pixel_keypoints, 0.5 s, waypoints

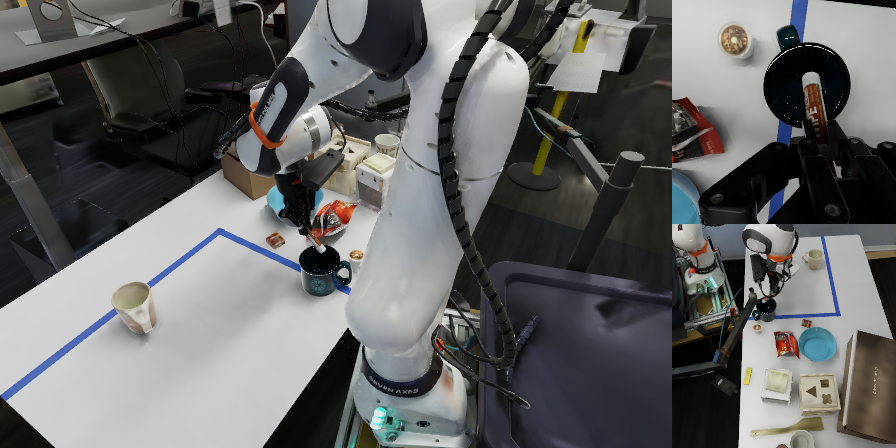R -74 10 974, 17 81 56, -42 57 -70, 17. Camera 797, 0 -78 -63

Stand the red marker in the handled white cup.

R380455424391514436386522447
